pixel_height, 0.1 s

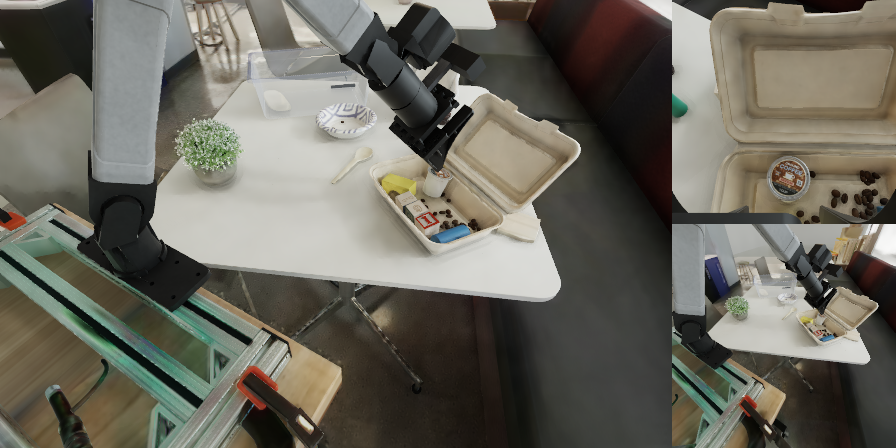R 153 356 530, 62 72 30, 42 2 -91, 61. Camera 450, -2 70 71, 100 3 0

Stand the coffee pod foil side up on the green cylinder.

R426158093500500501501
